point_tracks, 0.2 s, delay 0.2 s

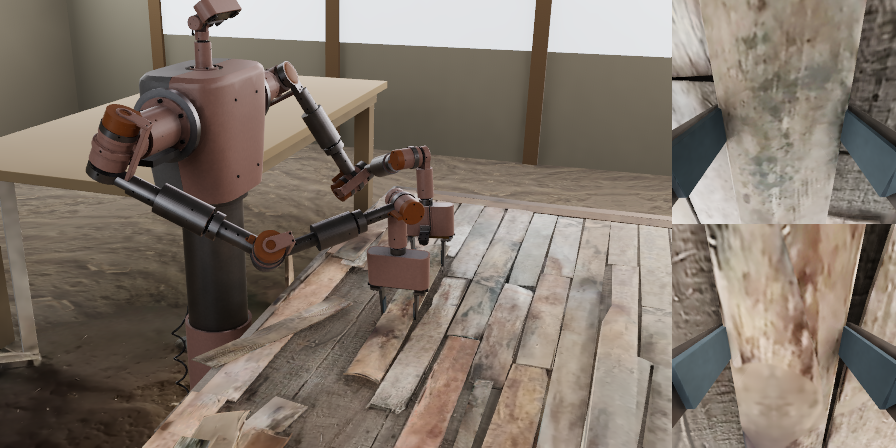R 152 209 1893, 6 91 41, 94 9 -32, 71. L 254 99 2162, 8 96 26, -94 -2 35, 72. Camera 864, 0 -94 -34
0: (398.5, 266.9, 1.843)
1: (381.4, 309.1, 1.907)
2: (418.3, 313.6, 1.878)
10: (426.8, 217.8, 2.130)
11: (412.6, 259.6, 2.178)
12: (445.5, 260.7, 2.146)

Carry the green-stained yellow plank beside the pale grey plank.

0: (398.5, 268.5, 1.844)
1: (389.6, 311.6, 1.902)
2: (409.7, 314.1, 1.886)
10: (426.5, 219.2, 2.131)
11: (419.6, 261.2, 2.171)
12: (437.7, 261.9, 2.154)
